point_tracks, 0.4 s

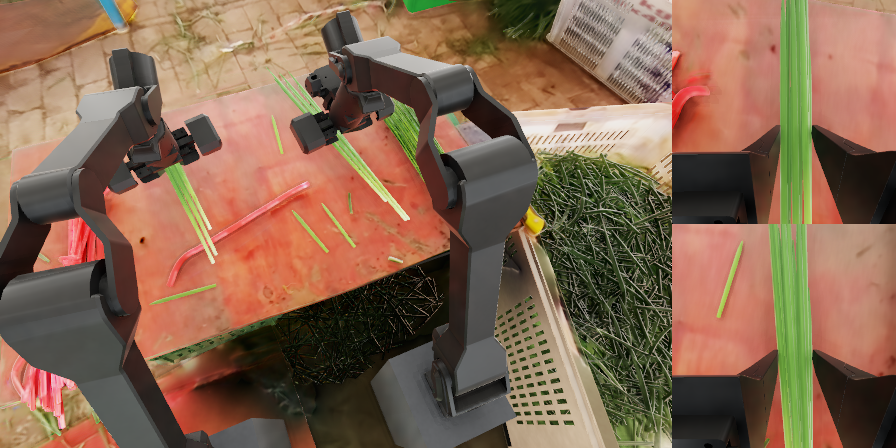R -1 -176 722, -21 14 97, 85 -45 25, 30. L -300 -108 676, -23 9 97, 85 -47 25, 28. Camera 608, 0 -47 -88
0: (351.0, 105.4, 0.606)
1: (324.2, 138.3, 0.716)
2: (346.4, 128.1, 0.729)
10: (155.1, 145.0, 0.560)
11: (183.3, 158.8, 0.682)
12: (158.0, 170.0, 0.670)

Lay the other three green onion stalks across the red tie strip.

0: (336.9, 104.0, 0.587)
1: (312.2, 137.5, 0.697)
2: (334.5, 127.4, 0.710)
10: (195.9, 179.0, 0.565)
11: (213.2, 186.7, 0.687)
12: (190.0, 199.9, 0.673)
